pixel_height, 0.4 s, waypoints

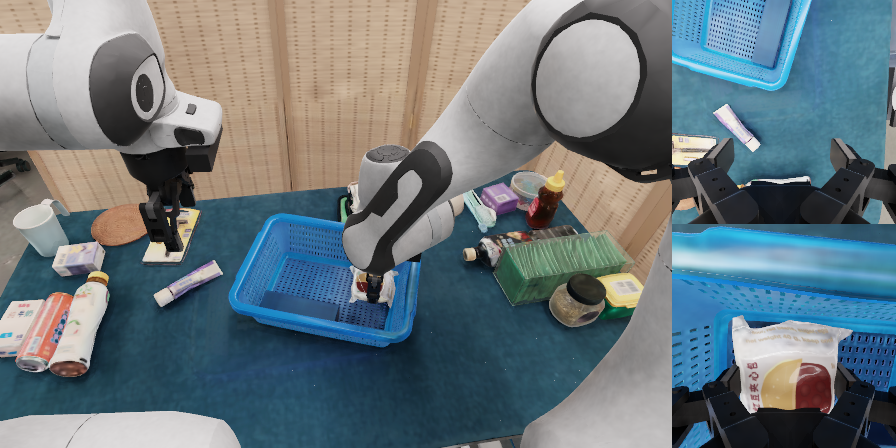R 80 694 542, 0 100 -1, -14 -1 -99, 74. L -227 415 435, -1 100 4, 5 4 -100, 85. Camera 737, 0 69 72, 100 0 0

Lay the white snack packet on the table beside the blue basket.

R376255135500500500501
